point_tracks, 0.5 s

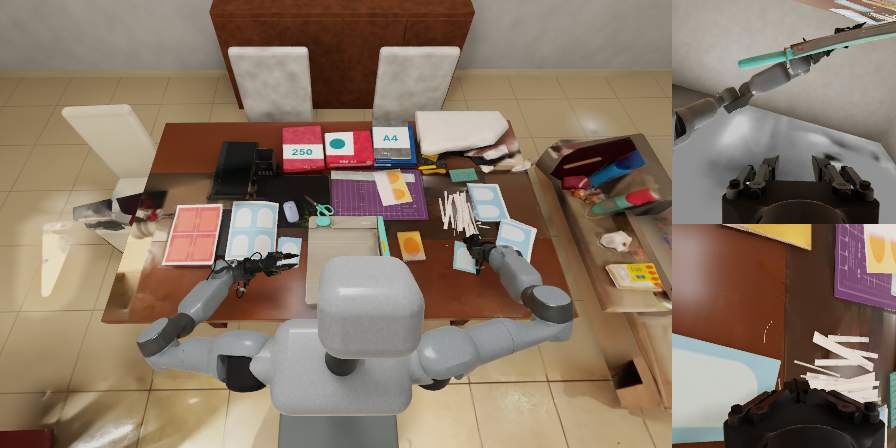R 560 67 1515, -12 -18 98, -6 -98 -18, 0. L -143 128 1218, 96 -17 -23, 4 -70 71, 40. Camera 1398, 0 -49 -87
0: (477.0, 245.7, 1.398)
1: (462.9, 241.5, 1.517)
2: (463.0, 237.1, 1.514)
10: (264.7, 265.1, 1.245)
11: (296.6, 253.7, 1.239)
12: (294.5, 266.7, 1.197)

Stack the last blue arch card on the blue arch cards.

0: (483.2, 243.7, 1.404)
1: (468.7, 240.9, 1.524)
2: (468.7, 236.5, 1.521)
10: (264.8, 265.1, 1.245)
11: (296.6, 253.7, 1.239)
12: (294.5, 266.7, 1.197)
